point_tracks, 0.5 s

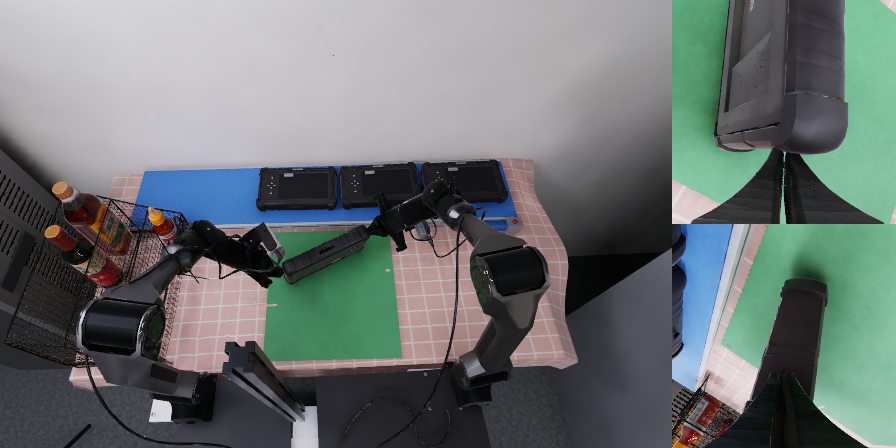R 85 17 976, -62 31 72, 41 91 -5, 0. L -136 111 927, 59 38 71, 46 57 -68, 0. Camera 965, -2 -51 -86
0: (406.7, 214.9, 0.889)
1: (368.7, 227.2, 0.976)
2: (372.1, 234.6, 0.975)
10: (238.8, 255.0, 0.841)
11: (279.5, 274.2, 0.920)
12: (276.5, 268.7, 0.934)

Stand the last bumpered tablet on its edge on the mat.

0: (393.2, 214.5, 0.892)
1: (355.3, 231.0, 0.972)
2: (359.1, 238.2, 0.970)
10: (239.8, 243.7, 0.847)
11: (281.1, 261.8, 0.926)
12: (278.0, 256.4, 0.940)
